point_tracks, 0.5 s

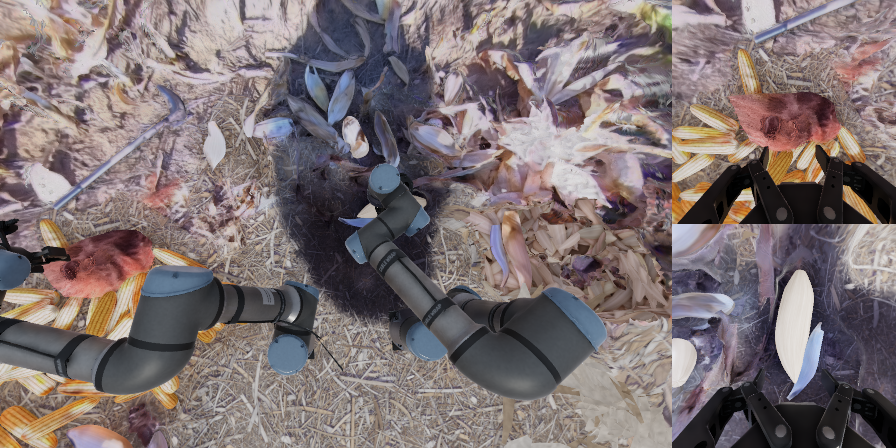R 144 -72 1070, 7 14 99, 24 96 -16, 87. L -814 114 878, -4 17 98, 91 -41 11, 74. Camera 1144, 4 -17 -98
0: (379.3, 195.5, 0.951)
1: (372.8, 189.3, 1.078)
2: (380.8, 218.0, 1.062)
10: (13.3, 261.3, 0.760)
11: (71.2, 256.7, 0.883)
12: (38.4, 270.3, 0.873)

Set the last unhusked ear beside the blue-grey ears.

0: (373.1, 199.6, 0.984)
1: (370.0, 192.3, 1.110)
2: (378.2, 220.2, 1.093)
10: (13.3, 261.3, 0.760)
11: (71.2, 256.6, 0.883)
12: (38.2, 270.4, 0.872)
